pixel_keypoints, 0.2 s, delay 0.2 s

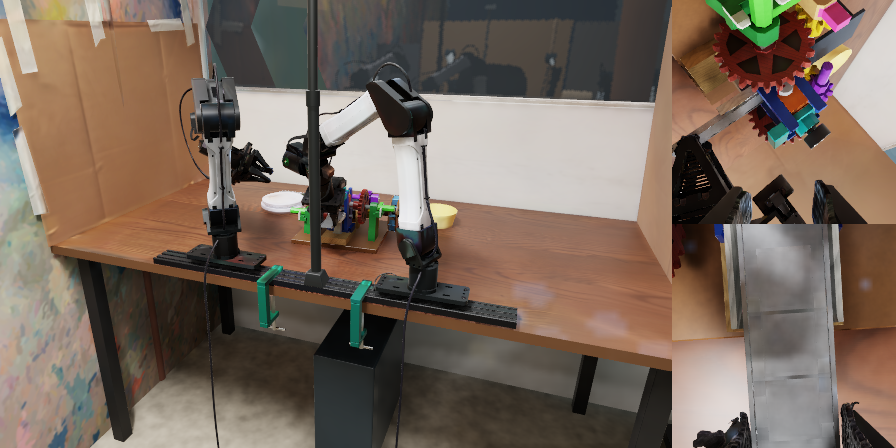R -20 -10 1333, 13 72 69, 95 12 -31, 33. L -190 -136 1389, 83 41 36, 20 -84 50, 29. Camera 575, 0 -93 -36

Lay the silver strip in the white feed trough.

R488441510490491506497492514 L393398500435415502430440499
